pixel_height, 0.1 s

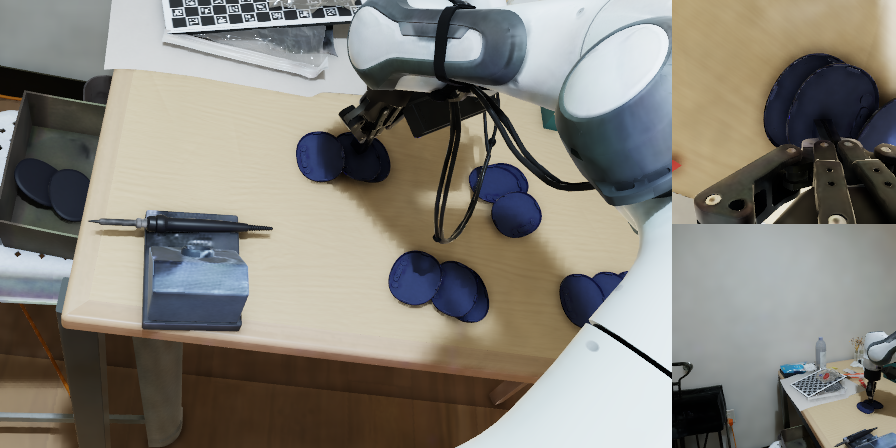R 267 845 684, -7 100 -5, -81 -9 -58, 0. Camera 867, 22 82 53, 96 -26 0

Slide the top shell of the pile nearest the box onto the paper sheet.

R353146006500498500540
